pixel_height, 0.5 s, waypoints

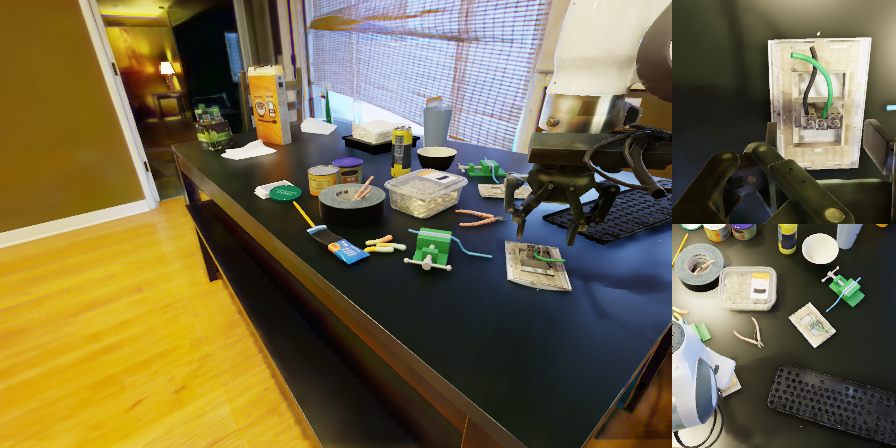R 321 269 457, 0 100 0, -92 0 39, 65. Camera 327, -2 45 89, 100 5 0

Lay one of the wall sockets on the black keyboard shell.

R536256021499499500501
